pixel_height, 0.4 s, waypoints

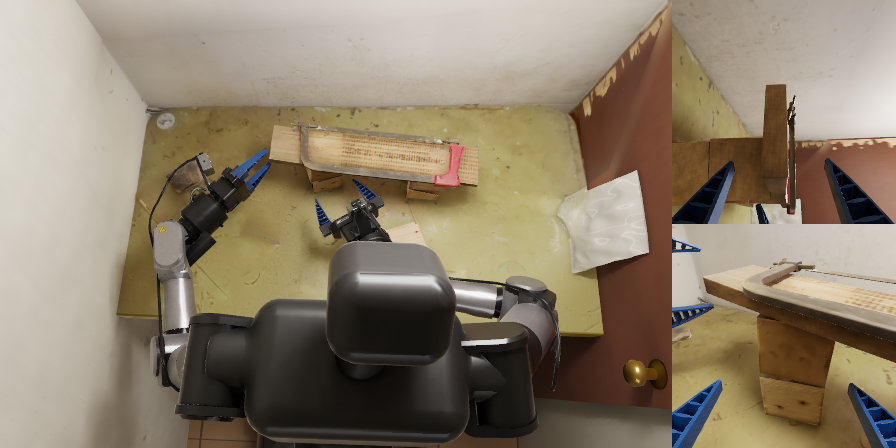R -1 1149 432, -47 20 86, 87 0 48, 100. L -171 1101 498, 68 1 74, 2 -100 -1, 69. Camera 1275, 0 96 30, 100 0 0

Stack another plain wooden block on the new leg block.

R337194126500500500501 L262165170499500501501
